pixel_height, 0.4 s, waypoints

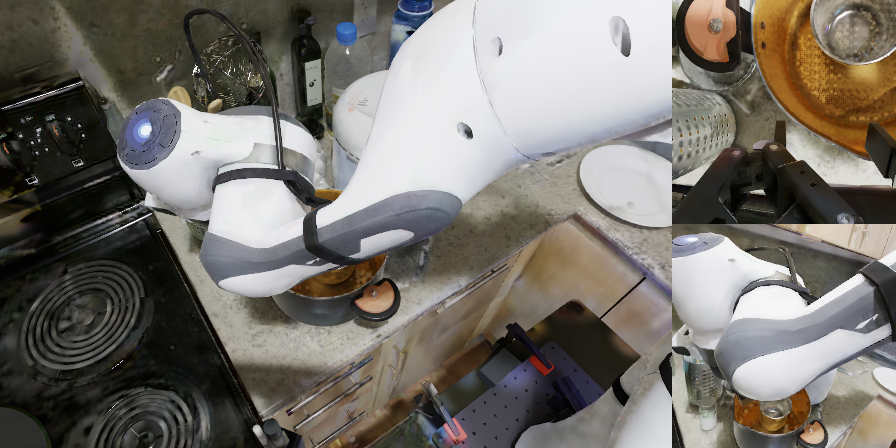R -123 601 420, 13 93 34, 53 23 -82, 61. Camera 784, 0 81 59, 100 0 0

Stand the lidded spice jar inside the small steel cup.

R216247150503429471507
